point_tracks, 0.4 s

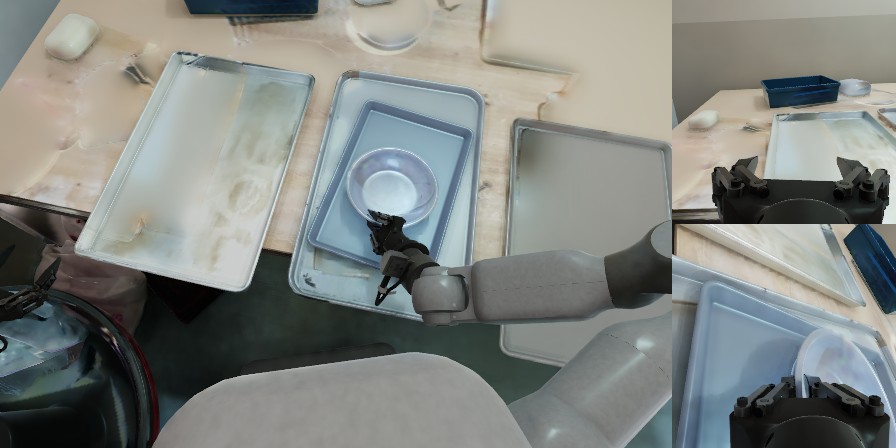R 76 -23 963, -34 -47 82, 35 -87 -35, 13. L -529 53 746, 24 -76 61, 97 25 -7, 89. Camera 926, 0 -39 -92
0: (393.0, 240.3, 0.865)
1: (366.6, 220.2, 0.968)
2: (372.1, 207.4, 0.957)
10: (-15.4, 314.5, 0.674)
11: (63.8, 261.9, 0.742)
12: (7.0, 246.1, 0.750)

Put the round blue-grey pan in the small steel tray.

0: (392.4, 242.4, 0.877)
1: (367.5, 220.2, 0.979)
2: (370.7, 212.6, 0.972)
